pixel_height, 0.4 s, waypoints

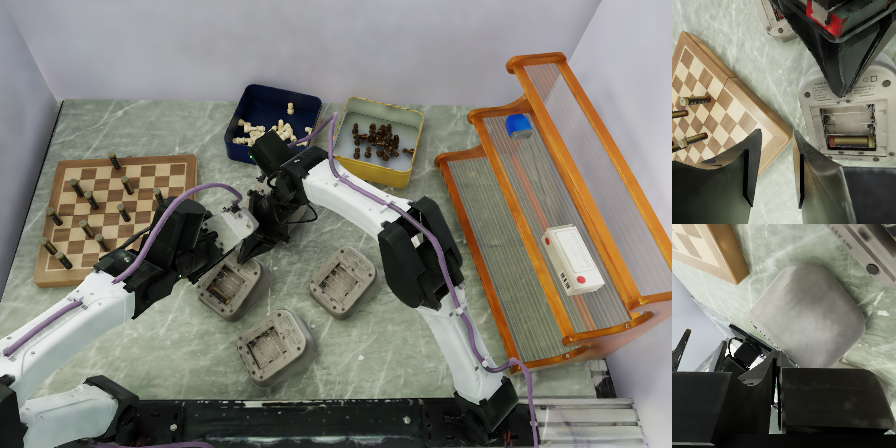R -129 887 461, -58 79 -19, 81 57 -9, 0. L -198 854 455, 24 69 68, 64 42 -65, 29. Camera 968, 4 86 51, 100 -5 0

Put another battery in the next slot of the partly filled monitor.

R254261056501500495500 L191212146530458433501
